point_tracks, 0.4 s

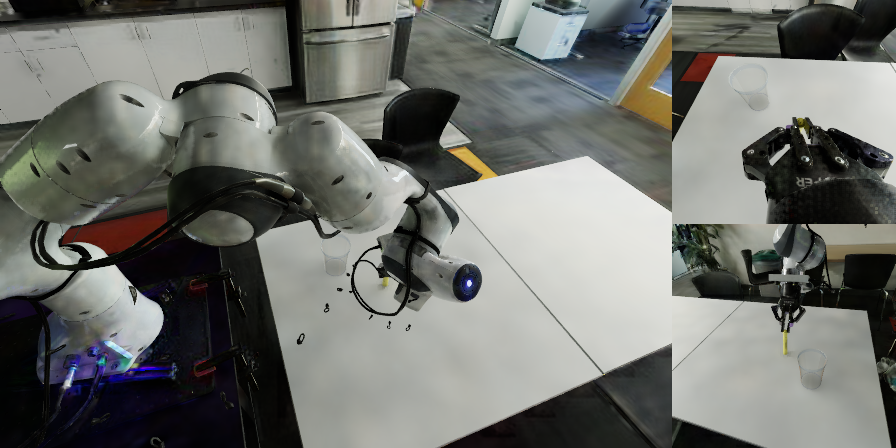R 148 108 905, -25 1 97, 94 -24 25, 18. Camera 849, 1 -69 -72
0: (409.4, 268.0, 0.789)
1: (382.9, 264.6, 0.900)
2: (395.1, 260.8, 0.910)

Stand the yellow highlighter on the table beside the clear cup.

0: (409.4, 268.0, 0.789)
1: (377.2, 266.4, 0.896)
2: (400.8, 259.1, 0.914)
